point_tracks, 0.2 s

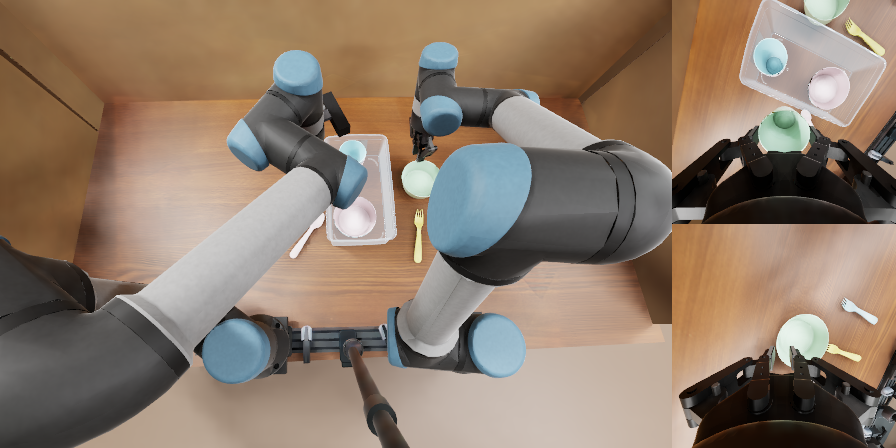R 235 -202 926, 7 51 86, 26 82 -50, 24. L -61 -153 789, 0 30 95, 43 86 -27, 73. Camera 918, 0 -30 -95
0: (425.8, 119.6, 0.823)
1: (415.7, 147.2, 0.937)
2: (421.8, 158.3, 0.915)
10: (306.6, 132.6, 0.675)
11: (318.6, 176.6, 0.777)
12: (303.1, 145.6, 0.802)

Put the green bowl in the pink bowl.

0: (425.8, 119.6, 0.823)
1: (415.8, 147.2, 0.937)
2: (421.8, 158.2, 0.915)
10: (344.4, 108.2, 0.699)
11: (350.9, 145.5, 0.807)
12: (335.5, 132.7, 0.818)
